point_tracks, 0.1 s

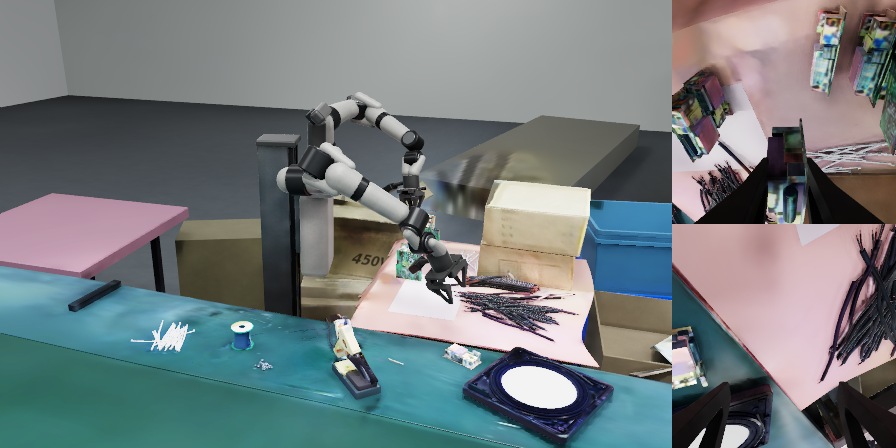R 322 183 1616, 45 81 37, 60 -59 54, 66. L 268 -36 2092, 8 99 12, 57 -14 81, 22. Base. Camera 863, 0 -94 -34
0: (438.4, 256.9, 1.572)
1: (447.9, 302.8, 1.593)
2: (463.7, 282.0, 1.640)
10: (410.9, 179.1, 2.078)
11: (415.9, 212.8, 2.109)
12: (410.2, 214.4, 2.075)
base: (0.000, 0.000, 0.000)

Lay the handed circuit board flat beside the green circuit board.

0: (435.9, 254.5, 1.579)
1: (446.0, 299.6, 1.604)
2: (461.8, 277.6, 1.650)
10: (413.0, 180.9, 2.058)
11: (416.1, 215.6, 2.080)
12: (412.4, 216.3, 2.057)
